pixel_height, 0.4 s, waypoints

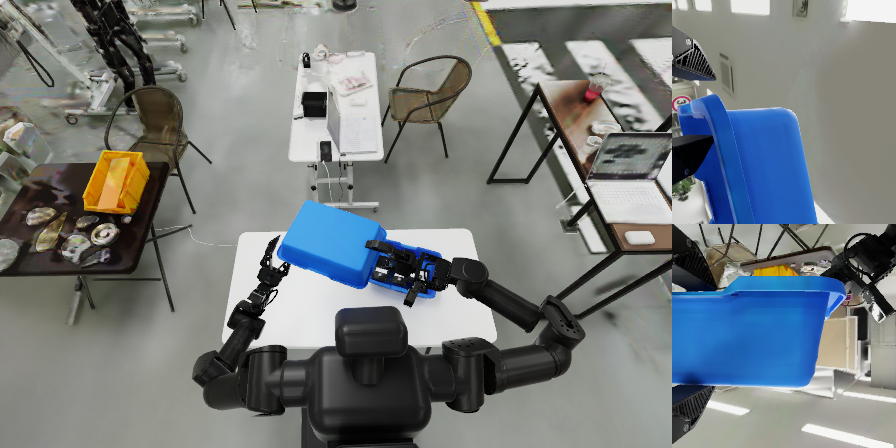R 69 992 543, -93 0 37, 0 -100 -1, 80. L -197 1028 602, 42 -60 68, 91 23 -36, 50. Camera 1540, -2 84 54, 100 2 0

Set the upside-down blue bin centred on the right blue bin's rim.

R365250548499500501459 L286243504500500500501
